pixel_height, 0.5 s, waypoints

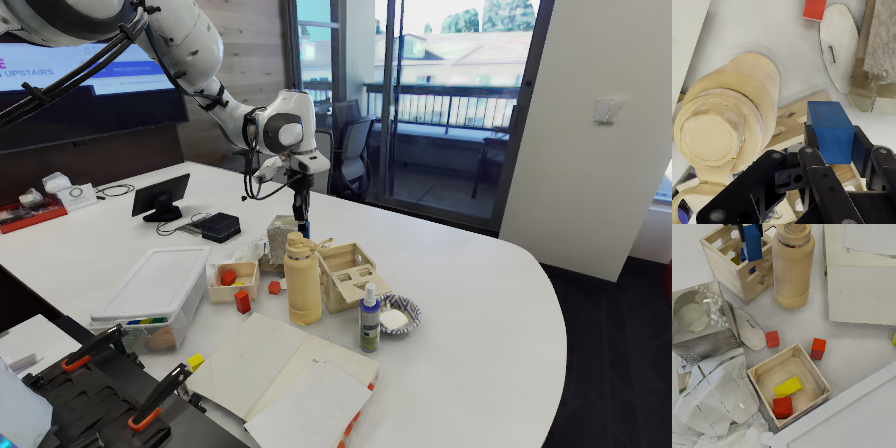R -101 411 818, -2 100 2, 7 -1 100, 30. Camera 658, -1 45 89, 100 2 0

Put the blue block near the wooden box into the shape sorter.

R334226238498538503470
